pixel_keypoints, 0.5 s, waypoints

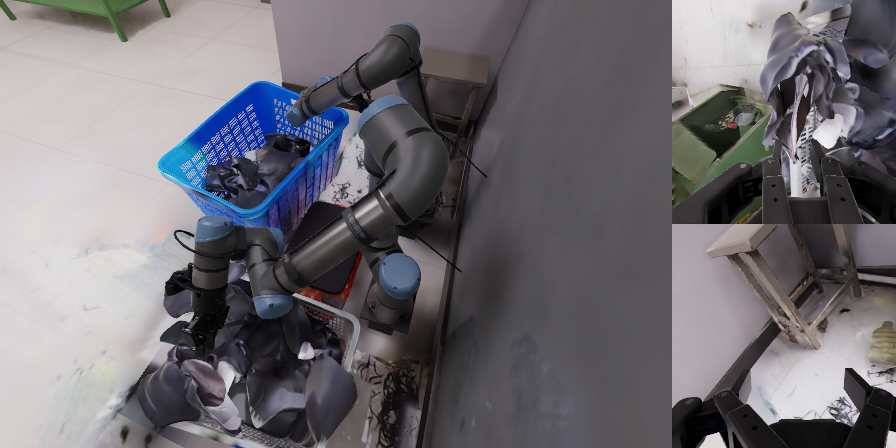R 153 -565 1352, 62 -13 77, 33 94 -11, 87. L -314 297 706, -18 96 23, 28 -17 95, 29. Camera 1158, 0 -59 -81

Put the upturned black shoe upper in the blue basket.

R544332529551347545556372507 L374618501378675505362694495
